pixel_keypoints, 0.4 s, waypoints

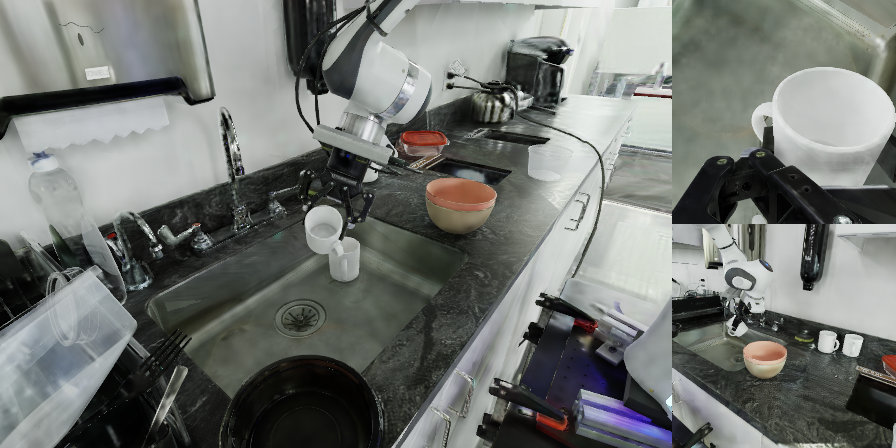R -24 12 692, -36 93 8, -92 -37 14, 70. Camera 570, -3 -87 -49

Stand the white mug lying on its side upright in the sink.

R472502416441598357422575381
